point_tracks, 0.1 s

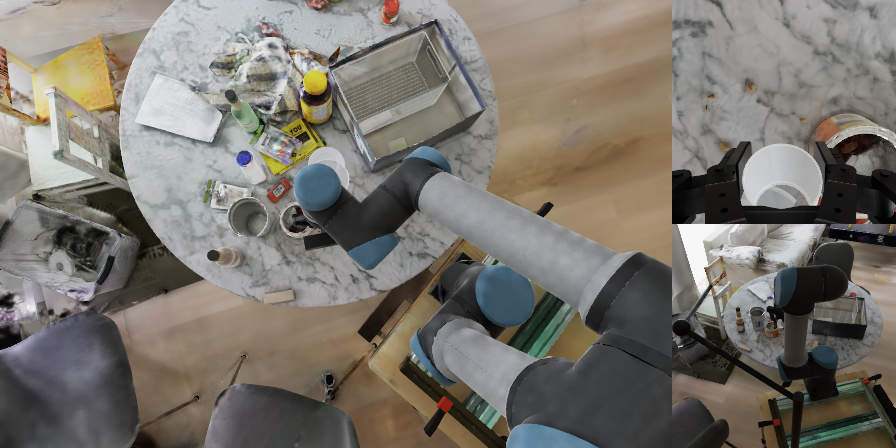R -26 -4 864, 2 20 98, -98 19 -2, 43. Camera 966, 0 -13 -99
0: (322.3, 210.4, 0.746)
1: (338.0, 219.7, 0.865)
2: (311.9, 224.7, 0.863)

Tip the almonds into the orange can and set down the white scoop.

0: (328.3, 207.7, 0.745)
1: (343.7, 222.7, 0.860)
2: (317.5, 226.7, 0.859)
